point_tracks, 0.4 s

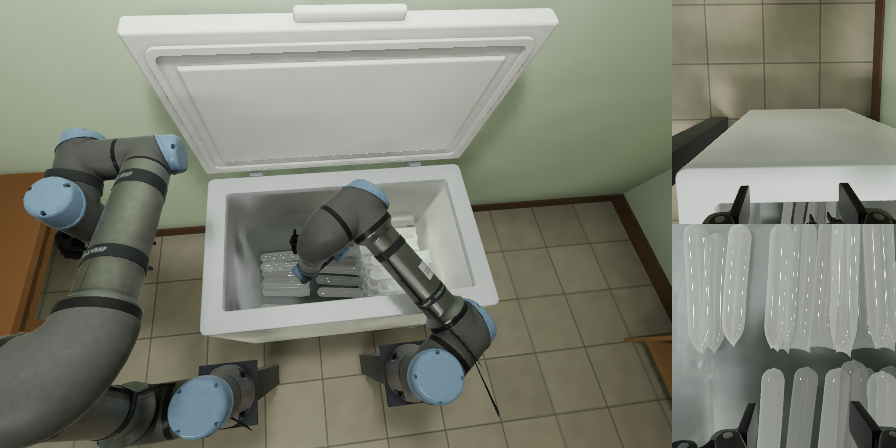R -114 164 1413, -14 55 82, -8 -83 55, 65. L -473 81 784, -5 39 92, -10 -92 38, 64. Camera 1688, 5 -38 -92
0: (313.2, 247.0, 1.315)
1: (311.4, 268.3, 1.390)
2: (310.8, 251.7, 1.436)
10: (121.5, 239.8, 0.674)
11: (151.4, 240.2, 0.800)
12: (147.2, 272.1, 0.768)

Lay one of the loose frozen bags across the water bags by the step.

0: (330.6, 246.7, 1.218)
1: (330.3, 266.7, 1.307)
2: (328.7, 248.1, 1.344)
10: (121.6, 239.8, 0.674)
11: (151.4, 240.3, 0.800)
12: (147.2, 272.0, 0.768)
